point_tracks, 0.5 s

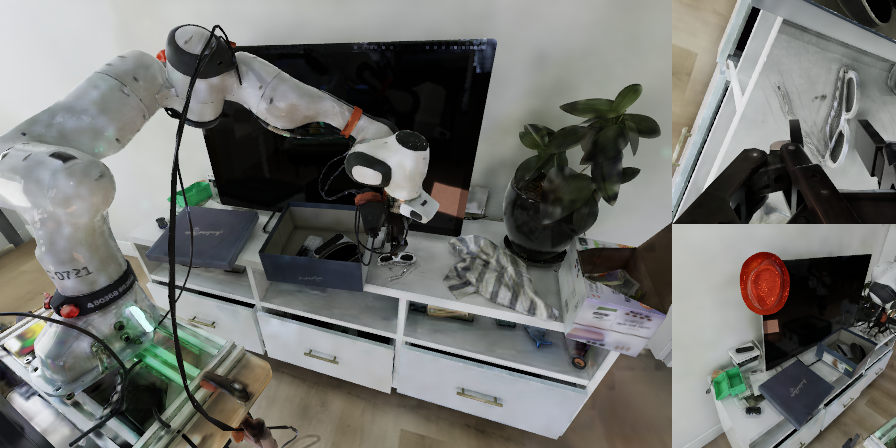R 157 62 918, 0 68 73, -12 -73 67, 42. Camera 906, -5 -83 -56
0: (397.7, 216.4, 0.830)
1: (394.4, 254.8, 0.897)
2: (389.3, 237.7, 0.939)

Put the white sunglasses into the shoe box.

0: (395.8, 219.1, 0.883)
1: (392.6, 254.6, 0.952)
2: (388.4, 239.6, 0.990)
